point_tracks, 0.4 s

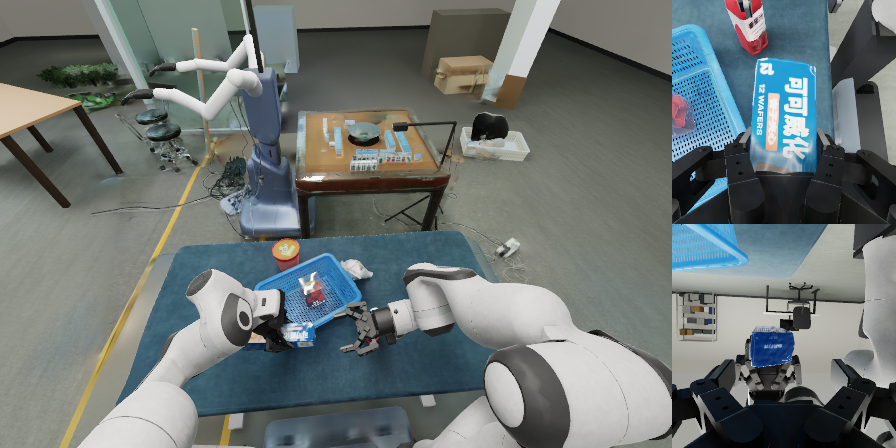R 9 311 825, -97 24 -2, 20 73 -65, 85. L -135 316 822, 47 59 66, 7 72 -69, 50. Camera 1063, 0 -70 -72
0: (379.6, 322.3, 0.827)
1: (335.5, 315.6, 0.860)
2: (343.0, 351.6, 0.791)
10: (261.8, 319.0, 0.744)
11: (288.1, 347.2, 0.798)
12: (289.2, 323.1, 0.847)

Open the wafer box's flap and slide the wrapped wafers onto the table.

0: (365.7, 323.8, 0.843)
1: (322.4, 316.5, 0.869)
2: (329.1, 352.1, 0.801)
10: (262.5, 317.9, 0.740)
11: (289.6, 338.6, 0.809)
12: (289.7, 328.3, 0.830)
